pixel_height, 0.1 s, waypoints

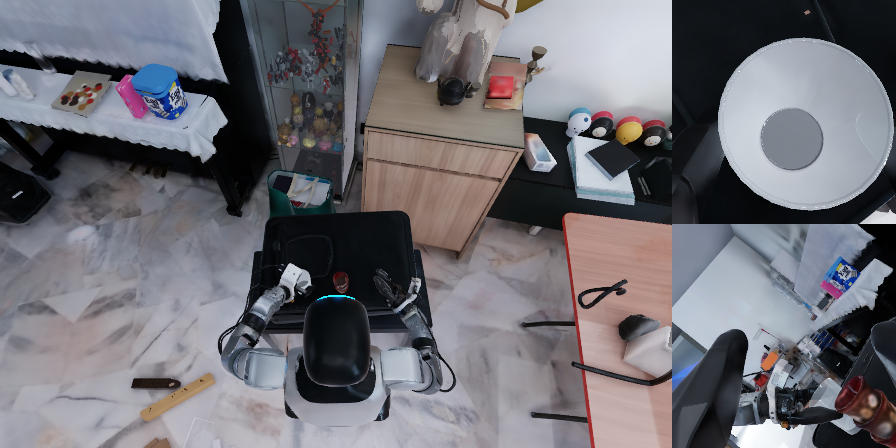R 107 979 422, -66 -35 67, 23 75 62, 68. L -134 1100 462, 40 69 60, 87 -8 -49, 68. Camera 1846, -1 85 53, 100 2 0

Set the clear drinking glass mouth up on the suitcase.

R378277867500501499501 L297283777500500501501
